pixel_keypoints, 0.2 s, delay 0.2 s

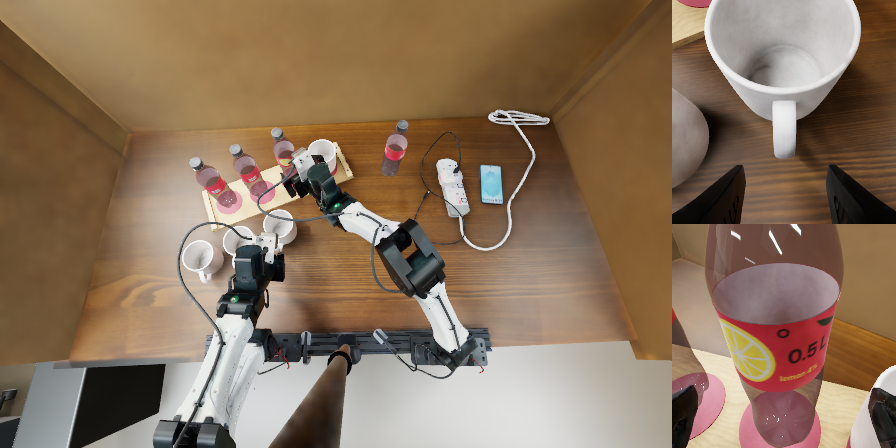R -123 -175 868, -59 -59 56, 78 -60 19, 93. L -178 89 825, 9 -36 93, 100 6 -8, 44. Camera 879, -4 -34 -94

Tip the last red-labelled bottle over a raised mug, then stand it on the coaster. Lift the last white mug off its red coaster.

R502446430461427433497394433 L422560425449522431423521431
